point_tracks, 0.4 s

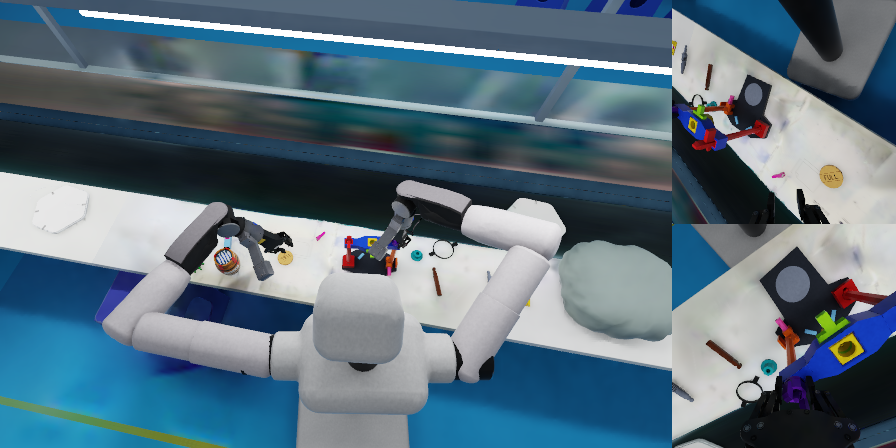R 199 62 1196, 3 47 88, -74 -58 33, 28. L -162 75 1160, 50 31 81, -79 55 28, 27. Camera 1297, -2 -47 -88
0: (400.2, 225.9, 1.090)
1: (401.2, 247.0, 1.188)
2: (389.7, 238.3, 1.204)
10: (261.0, 236.7, 1.063)
11: (280.5, 251.0, 1.166)
12: (291.5, 243.3, 1.153)

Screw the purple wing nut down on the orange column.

0: (400.0, 225.8, 1.091)
1: (397.0, 244.7, 1.192)
2: (393.5, 240.1, 1.201)
10: (261.0, 236.7, 1.063)
11: (280.5, 251.0, 1.166)
12: (291.5, 243.2, 1.153)
